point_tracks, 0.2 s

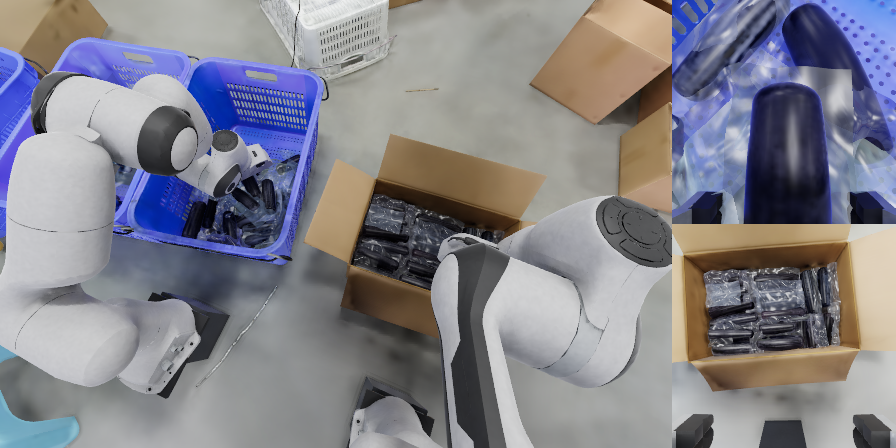R 263 93 533, 1 31 95, 92 37 -13, 78. L -313 -162 1074, -8 20 98, 87 -47 17, 69. Camera 1036, 0 -33 -94
0: (527.7, 264.3, 0.419)
1: (459.8, 266.4, 0.539)
2: (515.3, 288.3, 0.527)
10: (238.9, 164.6, 0.957)
11: (258.2, 172.3, 1.082)
12: (235.0, 183.5, 1.067)

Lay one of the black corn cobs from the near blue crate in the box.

10: (239.5, 165.1, 0.961)
11: (258.0, 173.0, 1.085)
12: (236.6, 183.7, 1.072)
